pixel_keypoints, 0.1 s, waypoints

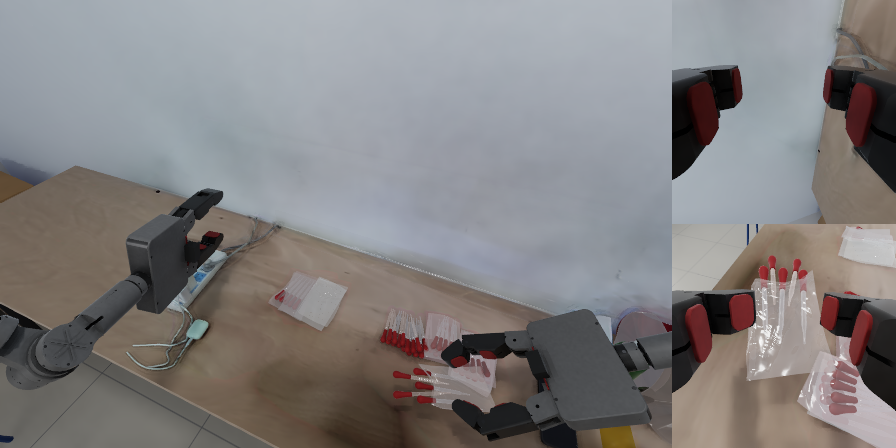R 243 340 659, -78 41 47, 12 -64 76, 55. L -326 -20 857, 14 -43 89, -20 87 46, 106. Base. Camera 804, -1 -75 -66

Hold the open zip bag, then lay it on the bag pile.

R707725469648775458637723449 L355521500379519500380457500 B500500500
